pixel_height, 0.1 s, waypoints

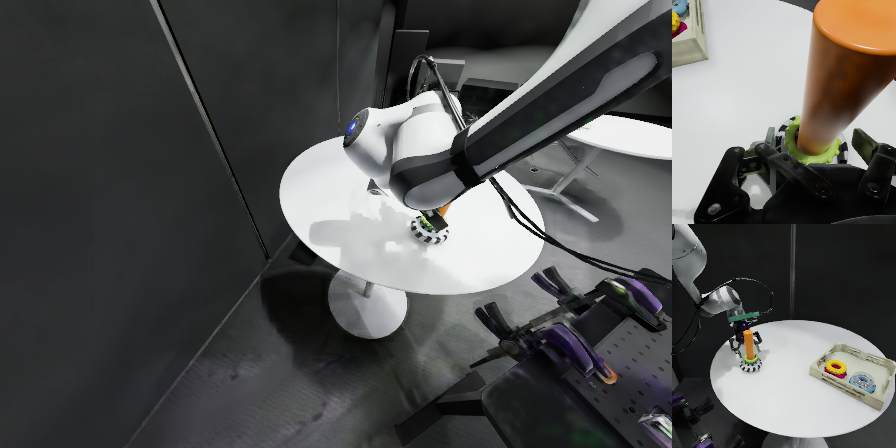R 271 370 387, 70 70 13, 17 1 -99, 87. Camera 437, 1 72 69, 100 -1 0

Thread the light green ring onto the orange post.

R427212088499501501501
